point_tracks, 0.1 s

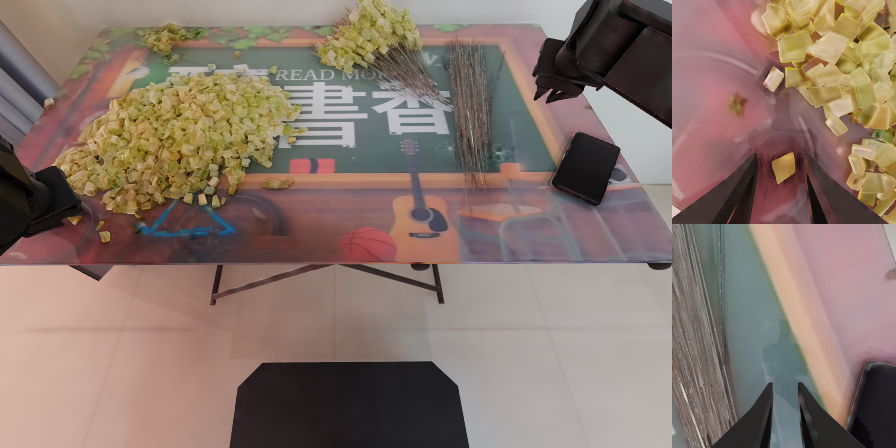R 391 -241 560, 14 19 97, 92 33 -20, 19. L -451 -15 504, -21 21 95, 80 -52 29, 36. Base. Camera 441, -1 -50 -87
0: (588.0, 46.5, 0.443)
1: (533.6, 92.8, 0.564)
2: (555.5, 97.9, 0.556)
10: (9.7, 193.1, 0.390)
11: (85.9, 206.7, 0.512)
12: (50.7, 223.4, 0.496)
base: (0.000, 0.000, 0.000)

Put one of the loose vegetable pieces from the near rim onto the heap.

0: (587.9, 46.5, 0.443)
1: (533.2, 92.6, 0.564)
2: (555.8, 97.9, 0.556)
10: (10.6, 193.5, 0.390)
11: (86.2, 207.2, 0.513)
12: (52.1, 223.5, 0.497)
